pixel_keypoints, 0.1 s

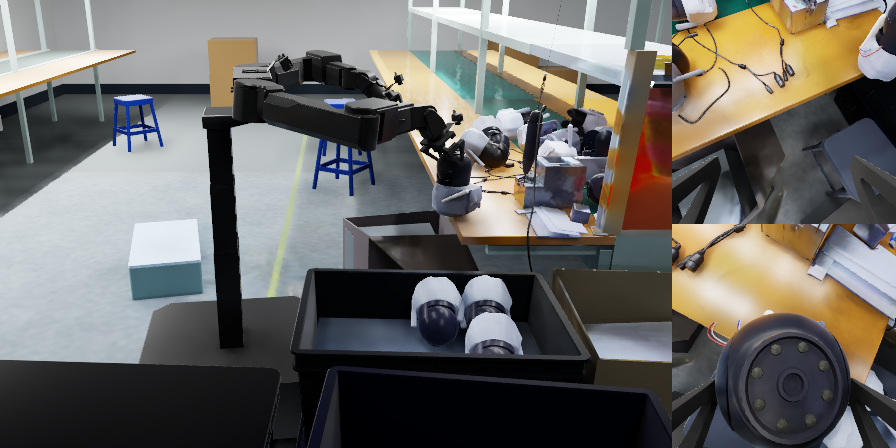R 339 -187 1935, 53 72 44, 47 19 -86, 98. L 214 -368 2237, 66 75 -4, -42 32 -85, 99. Base. Camera 658, 0 -94 -34

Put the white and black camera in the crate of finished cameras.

R589363480600409476619415480 L539301500555345498569335502
